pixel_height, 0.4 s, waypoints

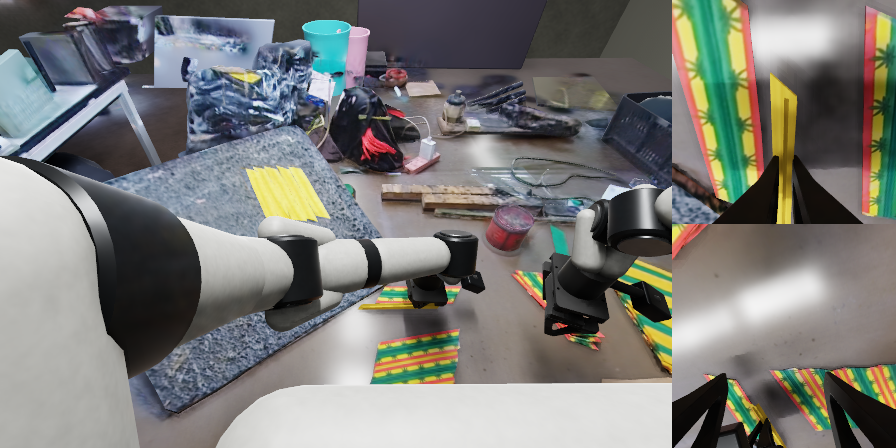R 355 498 280, 1 100 2, -36 2 -93, 63. L 174 628 379, -2 100 0, -3 0 -100, 8. Base. Camera 663, 0 71 70, 100 0 0

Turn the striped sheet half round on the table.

R555311172500500500501 L424309020499499498493 B500500500
